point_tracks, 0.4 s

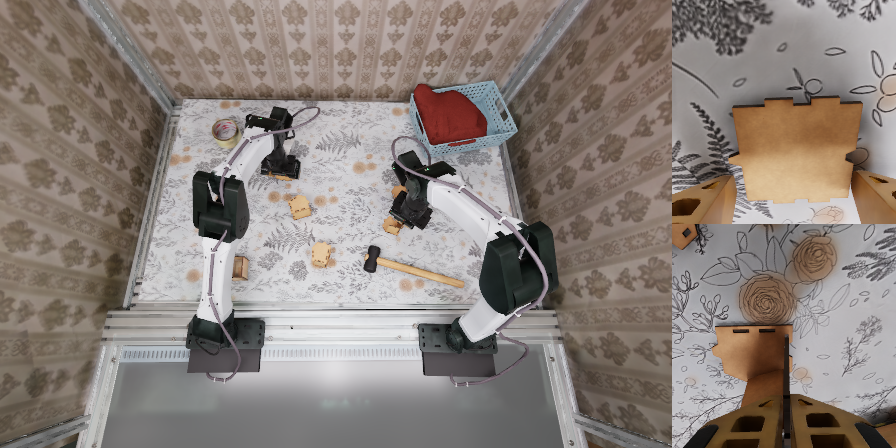R 194 -6 832, -1 36 93, 81 55 -21, 2. L -168 -156 941, 0 29 96, 99 13 -4, 59. Camera 850, 1 -33 -94
0: (415.5, 204.1, 0.720)
1: (401.2, 219.8, 0.834)
2: (407.9, 224.1, 0.830)
10: (276.0, 156.1, 0.826)
11: (295.6, 176.8, 0.939)
12: (271.3, 173.7, 0.942)

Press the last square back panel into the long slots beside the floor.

0: (416.0, 204.7, 0.723)
1: (402.0, 220.4, 0.838)
2: (408.0, 224.3, 0.833)
10: (276.5, 156.5, 0.830)
11: (293.1, 177.2, 0.943)
12: (274.5, 174.7, 0.946)
